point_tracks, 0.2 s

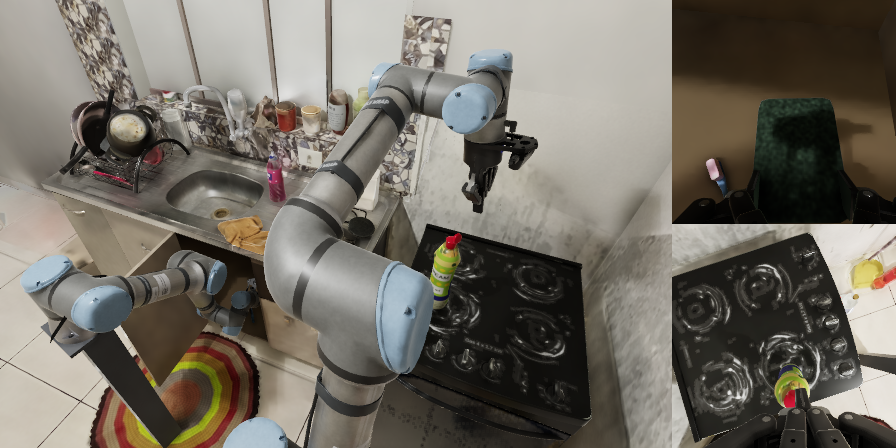R 317 -37 861, 13 82 56, -65 50 -57, 0. L -367 380 1943, 14 19 97, 98 14 -16, 66. Camera 1628, 0 -75 -66
0: (482.4, 158.3, 0.794)
1: (480.1, 205.3, 0.867)
2: (476.2, 209.6, 0.855)
10: (255.1, 299.5, 1.826)
11: (271.2, 301.0, 1.936)
12: (255.2, 298.0, 1.950)

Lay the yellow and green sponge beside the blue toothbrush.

10: (255.4, 299.8, 1.830)
11: (267.7, 300.6, 1.942)
12: (259.3, 299.0, 1.950)
